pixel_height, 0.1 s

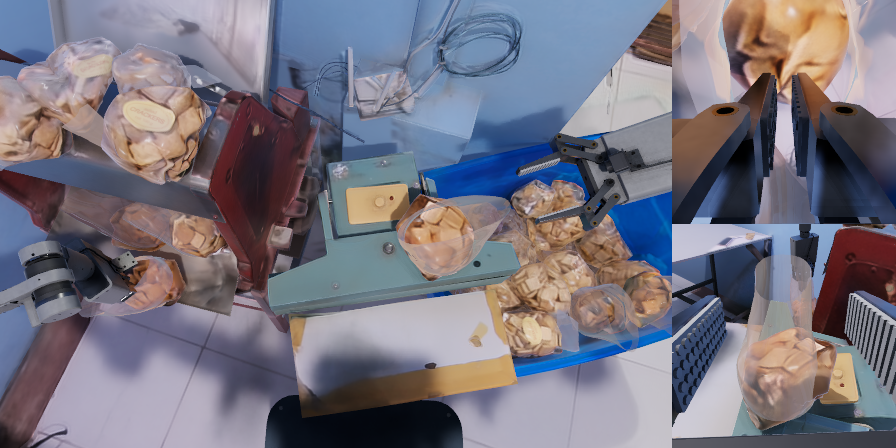R 269 589 272, -94 24 -23, -27 -14 95, 64. L -404 883 220, -11 99 13, 63 17 -76, 8. Camera 896, 0 93 36, 100 0 0

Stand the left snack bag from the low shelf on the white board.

R533195307500500500501 L123283020501500500498
